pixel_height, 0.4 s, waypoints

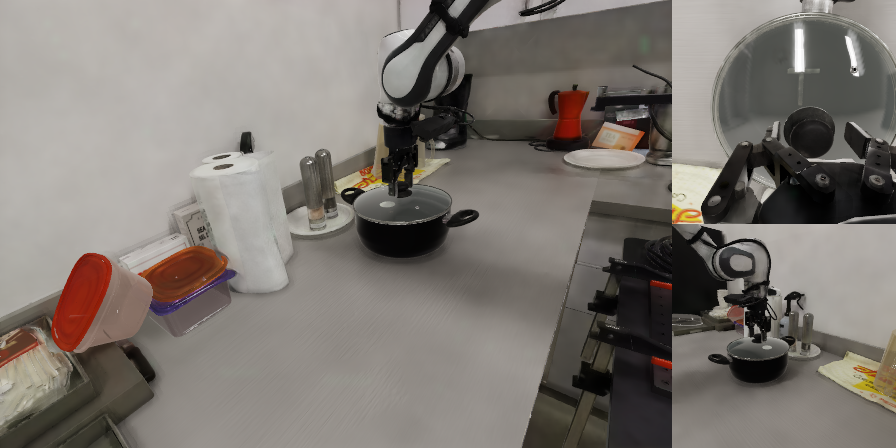R 127 300 762, 0 100 0, -63 0 -78, 71. Camera 437, -5 44 90, 99 12 0

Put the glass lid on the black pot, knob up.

R400179167500500500507
